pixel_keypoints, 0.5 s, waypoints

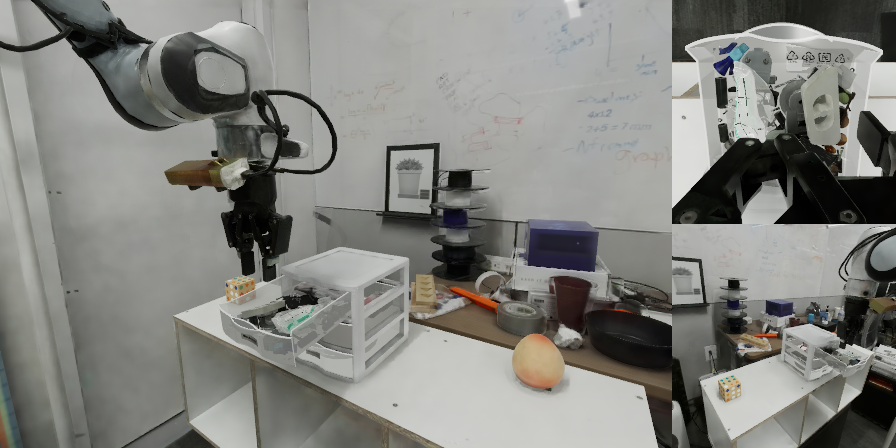R -122 75 522, 3 98 18, -80 -8 60, 48. Camera 366, -3 -98 -18

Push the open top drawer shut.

R382468369407591432398586379
